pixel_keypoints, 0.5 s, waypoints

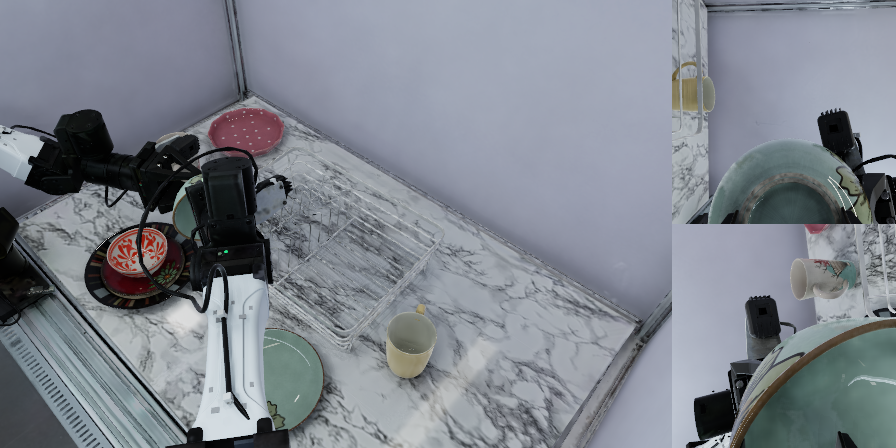R -189 -42 782, -41 -38 83, 14 87 47, 42. L -226 -62 853, 97 19 -17, 0 -68 -73, 50. Camera 865, 0 -68 -73

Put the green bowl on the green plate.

R390490496365413492376465493 L295422499359432517362450480
